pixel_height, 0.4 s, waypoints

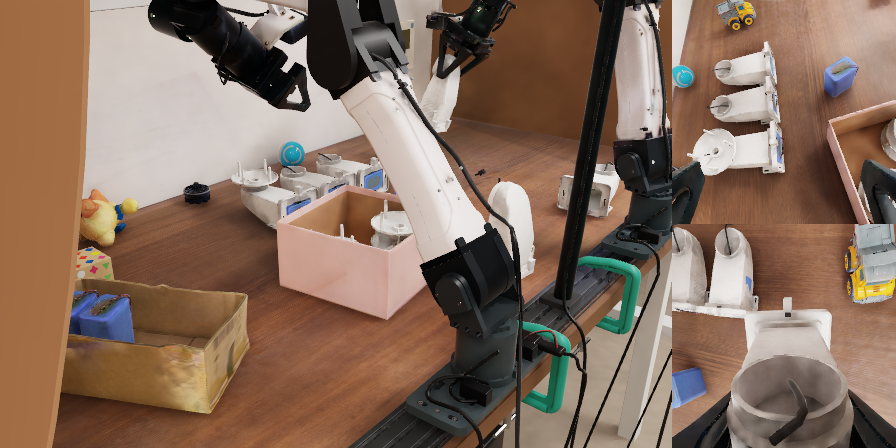R 213 256 1313, -46 88 10, 56 19 81, 55. L -81 221 1000, 47 64 61, 67 20 -72, 92. Camera 480, 0 40 92, 100 1 0

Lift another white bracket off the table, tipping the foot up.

R432056264512473519458 L282092259499501500501
